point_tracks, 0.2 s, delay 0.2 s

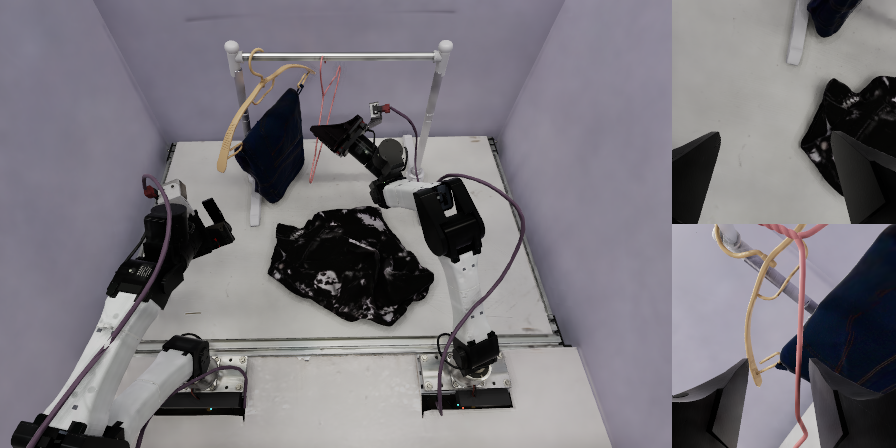R -45 -232 909, -75 -66 1, 8 -8 99, 50. L -293 22 822, -8 -41 91, 94 -35 -8, 93. Camera 933, -1 -54 -84
0: (353.9, 163.2, 0.908)
1: (316.1, 129.2, 0.874)
2: (319.7, 134.1, 0.944)
10: (192.1, 259.8, 0.713)
11: (229.8, 224.9, 0.817)
12: (184.8, 241.9, 0.826)

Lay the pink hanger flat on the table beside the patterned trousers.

0: (353.0, 164.2, 0.919)
1: (315.7, 130.4, 0.891)
2: (320.2, 136.0, 0.960)
